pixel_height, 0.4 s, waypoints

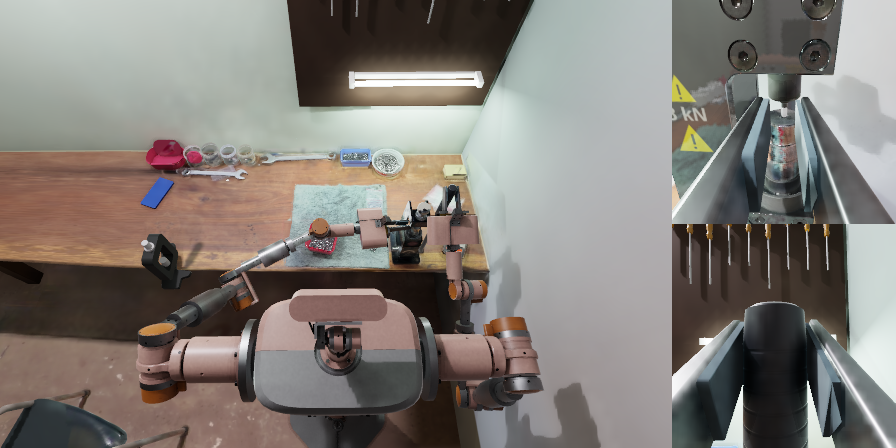R 336 863 593, -2 -43 90, 100 1 3, 27. L 235 1059 589, 100 0 10, 10 1 -100, 13. Camera 1301, 0 87 49, 100 0 0

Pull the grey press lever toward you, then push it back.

R442161420466500498494 L405225242500500500499
